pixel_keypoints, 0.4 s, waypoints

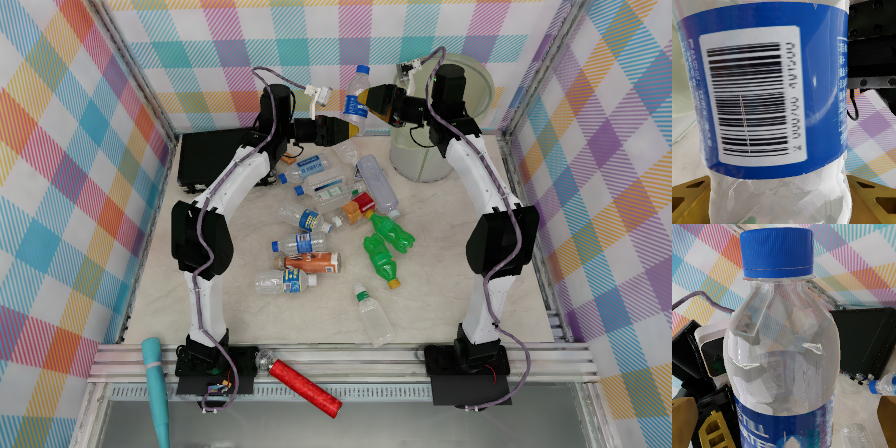R 73 -276 847, -92 -25 30, 33 -8 94, 90. L 36 -220 864, 98 -6 17, 18 27 -95, 56. Camera 970, -2 -50 -87

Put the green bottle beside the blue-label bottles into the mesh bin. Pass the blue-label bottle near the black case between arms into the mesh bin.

R570325509512304502525320510 L464362500518361513513359488
